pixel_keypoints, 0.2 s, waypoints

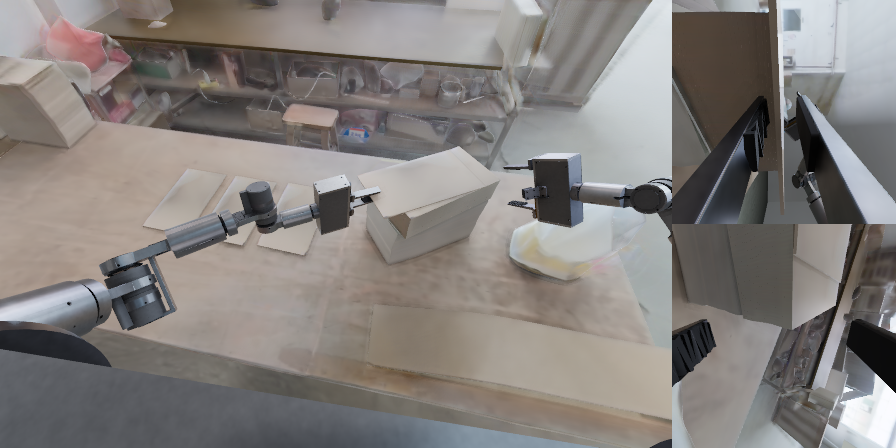R 480 -105 872, -37 -19 91, -27 -91 -30, 96. L 106 -81 877, 94 -28 22, 0 -63 -78, 20. Base. Head 8 52. Camera 900, 0 -62 -78

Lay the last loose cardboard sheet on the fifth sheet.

R718449500677472500672412500 L498473499539452509539459490 B500500500 E500500
